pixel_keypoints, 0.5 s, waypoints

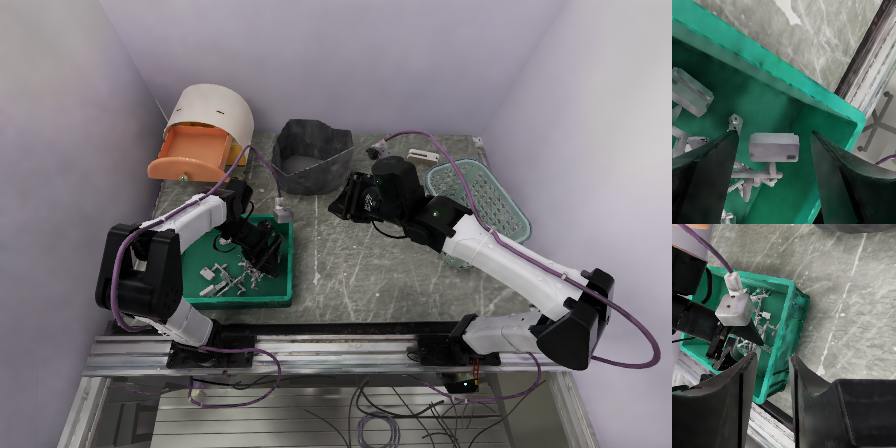R 6 -39 711, -62 -28 73, 75 4 66, 29. L -168 111 824, 61 52 60, 49 34 -80, 62. Camera 852, 4 -51 -86

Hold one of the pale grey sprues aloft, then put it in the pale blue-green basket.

R540496500492473494512475506 L400529502439568521435558481
